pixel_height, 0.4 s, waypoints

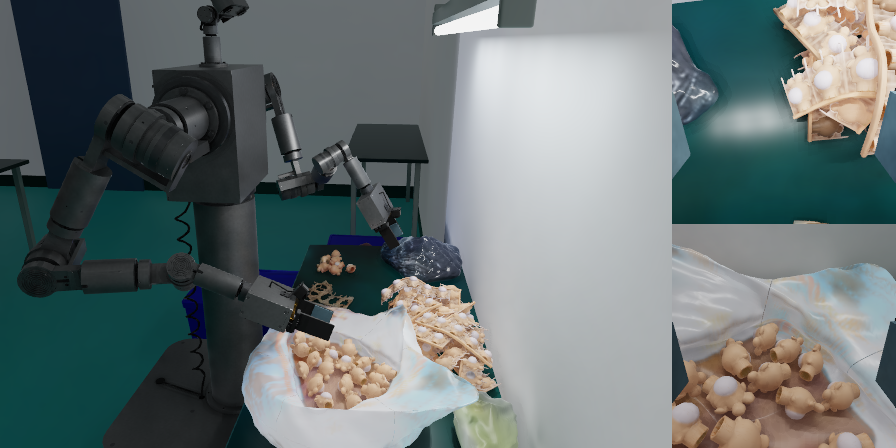R -21 495 821, 93 37 -8, 2 -25 -97, 82. L 164 520 1314, 51 85 -13, -23 -1 -97, 78. Camera 715, 0 34 94, 100 0 0

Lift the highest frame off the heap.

R324324219500500500500 L382267145495492454498
